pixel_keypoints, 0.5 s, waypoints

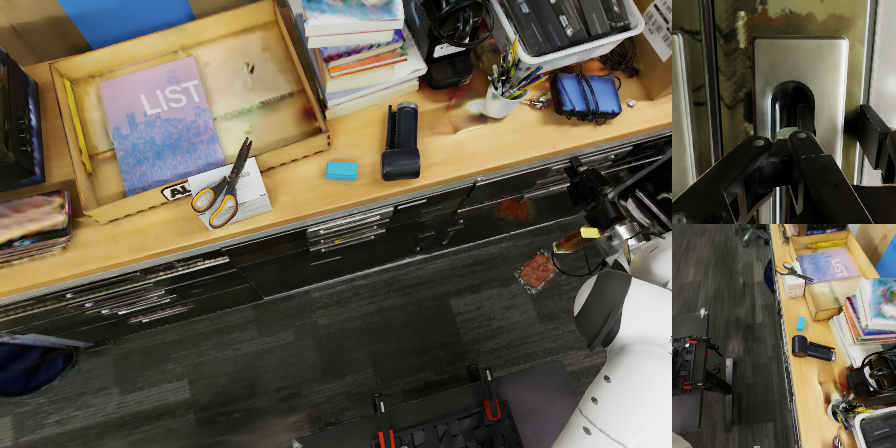R 541 -134 1181, -40 -87 27, -1 -30 -96, 32. Camera 1340, 0 -30 -95

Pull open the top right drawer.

R777527481746459469750454495
